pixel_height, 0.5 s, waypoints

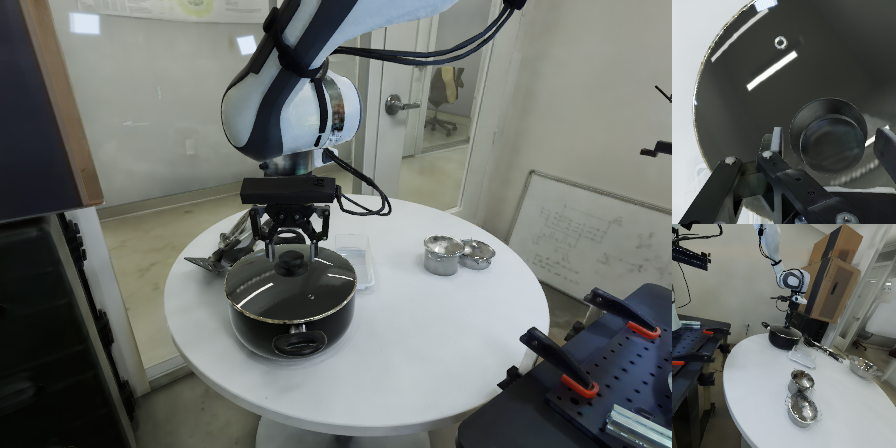R -68 358 564, 2 100 -3, -100 2 -1, 69. Camera 515, 1 45 89, 100 -3 0

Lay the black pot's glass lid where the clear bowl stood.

R291256156505500502499
